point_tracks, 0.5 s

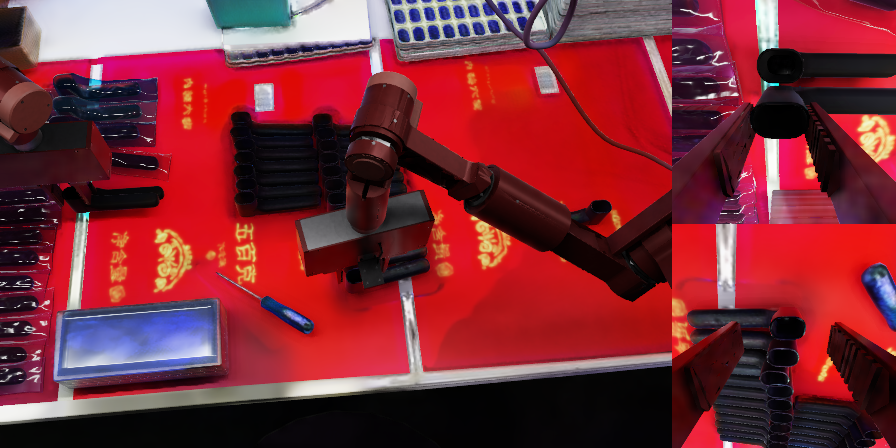R 34 62 916, 0 42 91, -96 24 -11, 56. L -394 -43 976, 0 42 91, 100 -8 4, 31. Camera 949, 0 -42 -91
0: (363.6, 233.1, 0.808)
1: (385.8, 261.3, 0.921)
2: (334.0, 274.6, 0.912)
10: (39.9, 154.1, 0.867)
11: (90.1, 194.2, 0.977)
12: (55.4, 196.8, 0.975)

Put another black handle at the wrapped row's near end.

0: (360.2, 242.0, 0.836)
1: (382.2, 268.1, 0.950)
2: (332.2, 281.8, 0.941)
10: (48.1, 164.5, 0.890)
11: (92.1, 202.8, 0.999)
12: (65.9, 204.6, 0.998)
